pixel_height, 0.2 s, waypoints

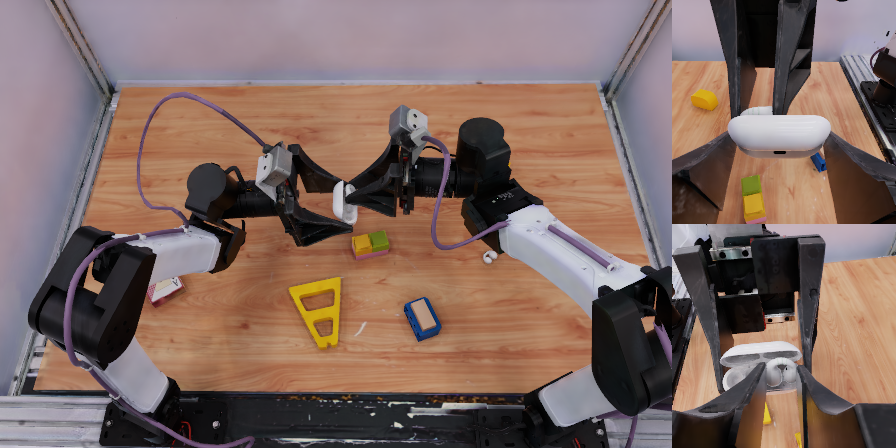R 9 685 460, -99 7 11, 11 4 99, 25. L -6 708 445, 99 -14 -3, -3 -2 -100, 68. Camera 943, -2 86 50, 100 3 0

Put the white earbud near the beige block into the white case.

R355189257500500500512 L344206235500500500459
